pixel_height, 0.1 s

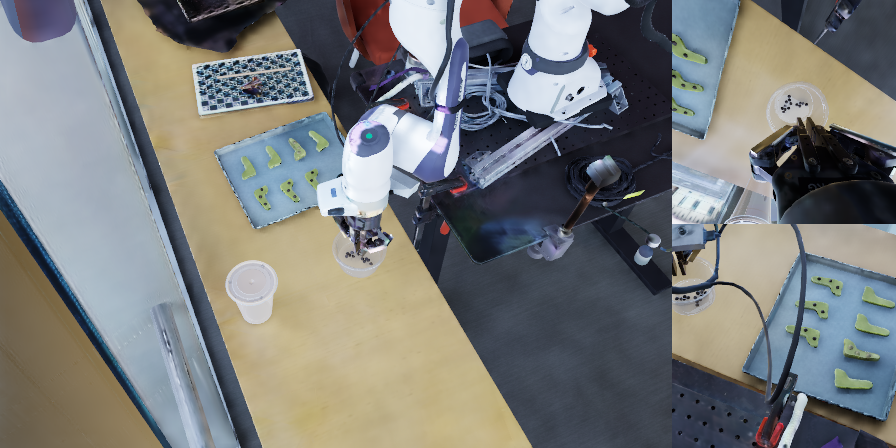R 53 1167 765, 0 100 0, 80 0 -60, 12. Camera 1241, 0 82 58, 100 0 0

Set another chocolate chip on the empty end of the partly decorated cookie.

R361248067499495499506
